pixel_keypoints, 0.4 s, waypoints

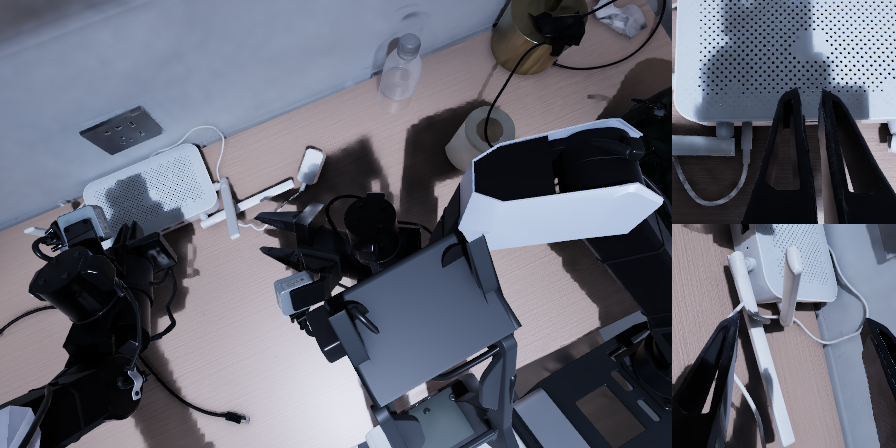R -96 14 605, -91 -20 37, -6 -81 -59, 49. L -284 9 609, -30 -60 74, 92 -38 6, 5. Camera 735, 0 -17 -99

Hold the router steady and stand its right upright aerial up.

R482534533412532529403477536 L286553641306494642294500643
